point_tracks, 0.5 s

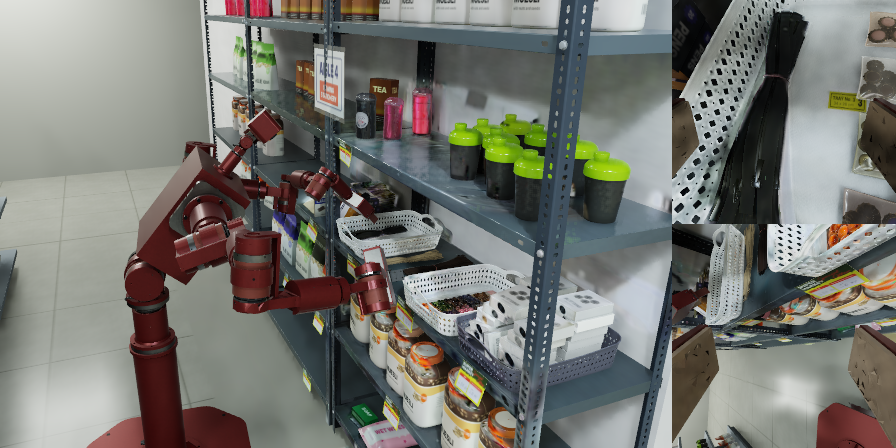R 128 149 1533, 21 18 96, 21 95 -23, 60. L 112 -34 2145, 50 46 73, 60 43 -68, 74. Base. Head -10 51. Camera 814, 0 -94 -34
0: (378.9, 277.4, 1.418)
1: (382.1, 266.9, 1.542)
2: (389.3, 297.1, 1.524)
10: (351.1, 198.3, 2.057)
11: (375.5, 220.3, 2.113)
12: (359.0, 209.2, 2.176)
base: (0.000, 0.000, 0.000)
head: (-0.176, 0.891)

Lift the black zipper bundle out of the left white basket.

10: (352.9, 198.0, 2.065)
11: (377.1, 218.8, 2.125)
12: (360.7, 207.9, 2.186)
head: (-0.178, 0.892)
